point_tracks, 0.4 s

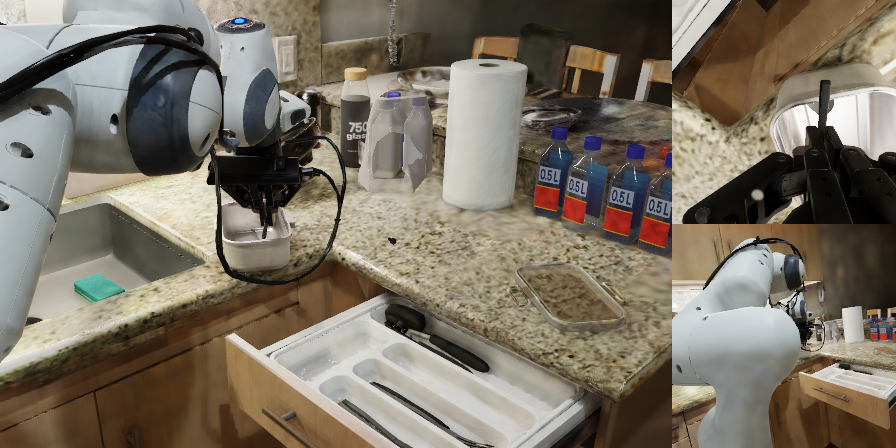R -115 -12 1163, 4 73 68, -100 0 5, 4. Camera 553, 0 -92 -40
0: (258.3, 159.0, 1.081)
1: (273.8, 216.8, 1.162)
2: (259.2, 216.8, 1.163)

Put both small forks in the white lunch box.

0: (251.3, 149.2, 1.110)
1: (267.0, 202.5, 1.197)
2: (255.3, 203.3, 1.197)
